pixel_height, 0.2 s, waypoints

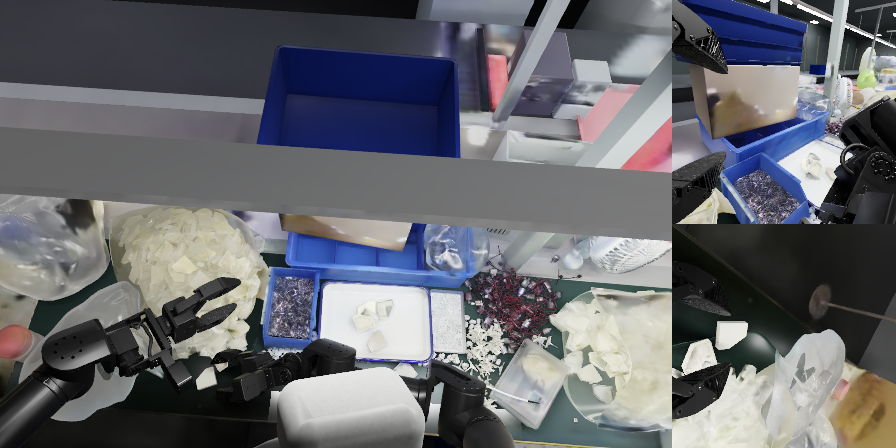R -274 1211 176, -82 57 2, -23 -36 90, 60. L -189 985 317, 78 32 53, -23 94 -23, 92. Camera 1265, 1 90 44, 100 -1 0

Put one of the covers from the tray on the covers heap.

R225376062518481490501 L241292279500500499500
